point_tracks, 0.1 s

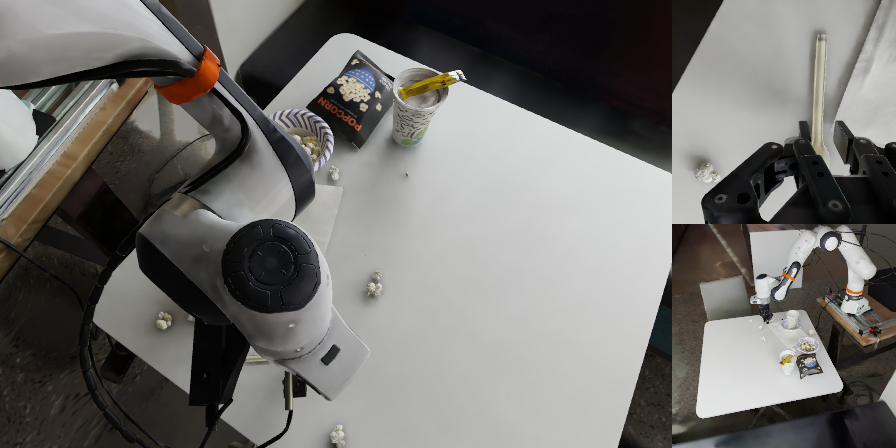R -55 181 609, -3 44 90, -7 -89 44, 28. Camera 653, 1 -46 -89
0: (291.7, 333.5, 0.502)
1: (297.5, 369.4, 0.599)
2: (296.6, 334.9, 0.620)

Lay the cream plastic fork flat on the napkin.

0: (291.4, 334.4, 0.512)
1: (298.6, 370.6, 0.608)
2: (297.6, 336.6, 0.630)
